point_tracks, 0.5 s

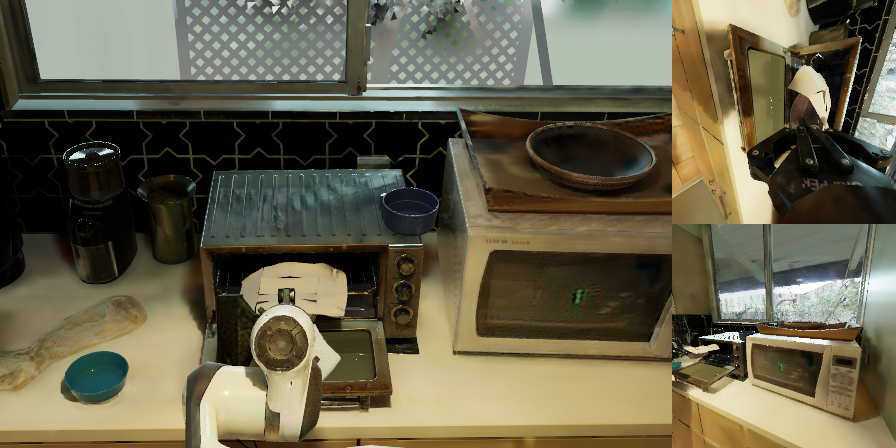R -83 172 1297, -4 7 100, -2 -100 6, 6. Camera 1041, 1 -85 -53
0: (286.1, 330.0, 1.178)
1: (287.8, 332.4, 1.296)
2: (287.6, 317.3, 1.298)

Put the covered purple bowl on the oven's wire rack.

0: (287.6, 303.8, 1.235)
1: (289.1, 307.2, 1.354)
2: (288.9, 296.0, 1.355)
